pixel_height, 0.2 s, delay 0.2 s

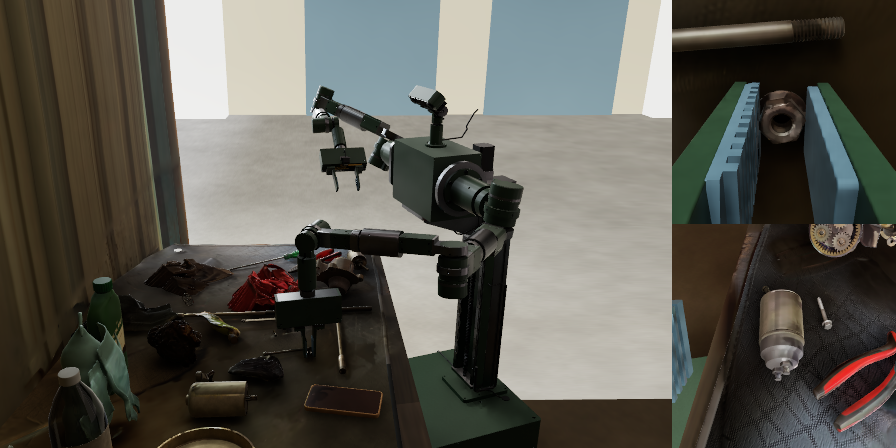R 39 588 1979, 14 59 -80, -99 0 -17, 66. L -65 803 1303, 1 100 0, 98 -1 19, 15. Camera 818, 0 34 94, 100 0 0

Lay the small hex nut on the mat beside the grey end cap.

R348186230500500500500 L309343037500500500485
